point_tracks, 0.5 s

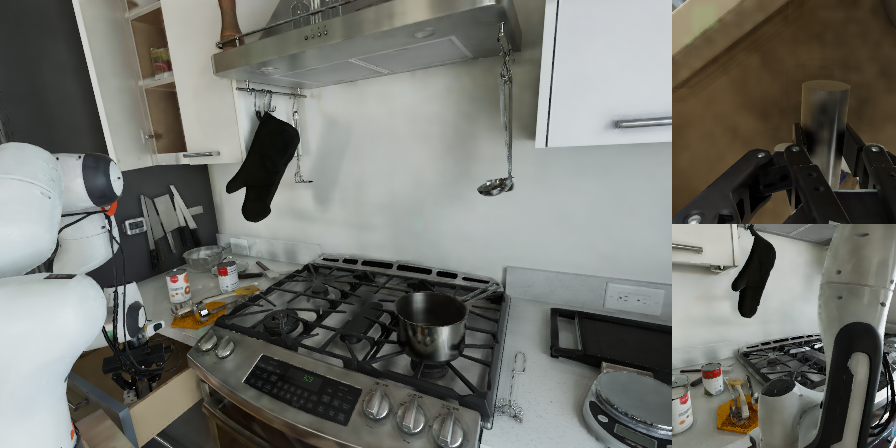R -567 500 975, 7 97 22, -91 16 -39, 31. Camera 546, -7 -97 -24
0: (136.7, 356.6, 0.948)
1: (154.9, 389.2, 0.984)
2: (135.3, 395.3, 0.965)

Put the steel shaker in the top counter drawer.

0: (139.4, 362.9, 0.957)
1: (151.8, 396.2, 0.990)
2: (144.3, 398.6, 0.982)
